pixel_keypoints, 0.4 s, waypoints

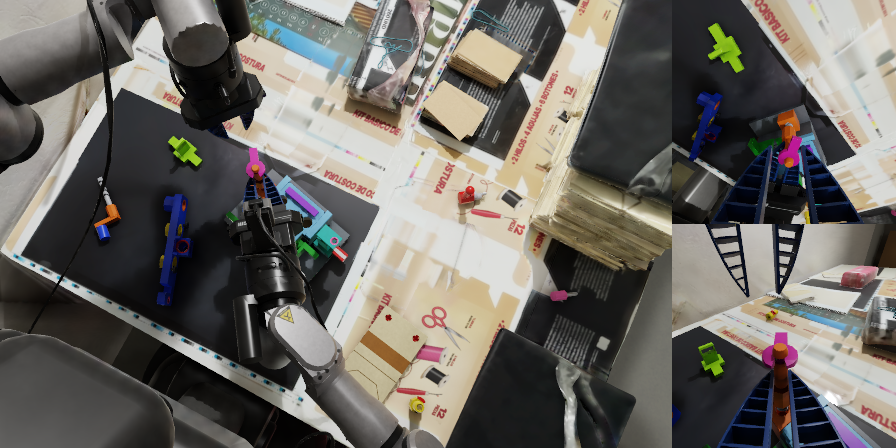R -135 -77 912, -20 -88 44, 98 -19 5, 14. L -164 -154 848, 3 33 94, 89 -44 13, 29. Camera 971, 0 -22 -98

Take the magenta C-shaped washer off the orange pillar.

R433528504419441507430437506 L394313506423370503397380507
